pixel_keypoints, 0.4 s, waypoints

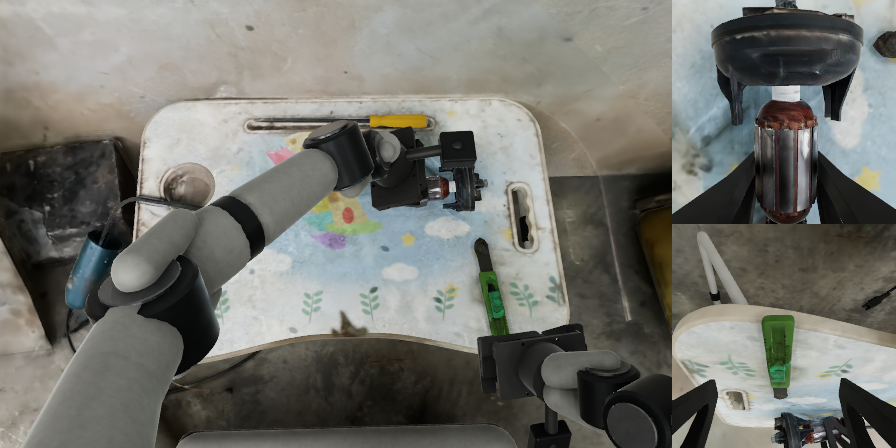R 223 150 842, -8 -11 99, -99 13 -7, 78. L 115 -47 943, 47 30 83, 5 93 -36, 35. Camera 894, 2 -35 -94

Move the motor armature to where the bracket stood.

R716726500717669500637687500 L553401505589459510588440496
